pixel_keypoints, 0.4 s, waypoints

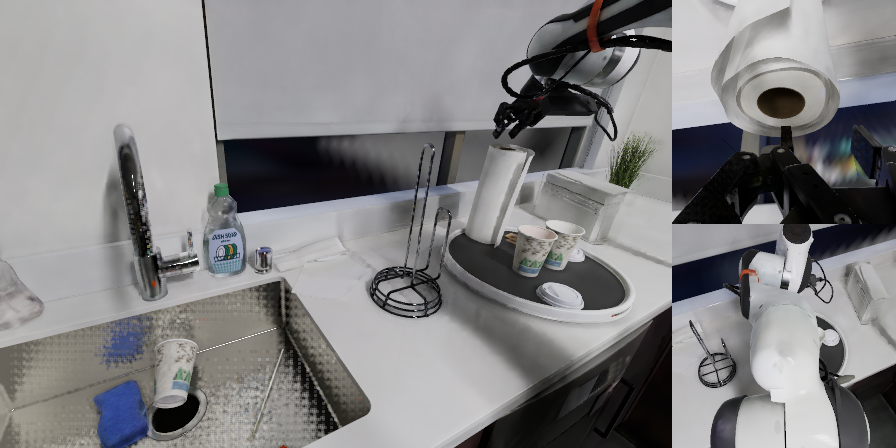R 454 -243 876, -17 51 84, -97 7 -25, 45. Camera 450, 5 -91 -40

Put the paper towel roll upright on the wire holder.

R688345540670395535648395535
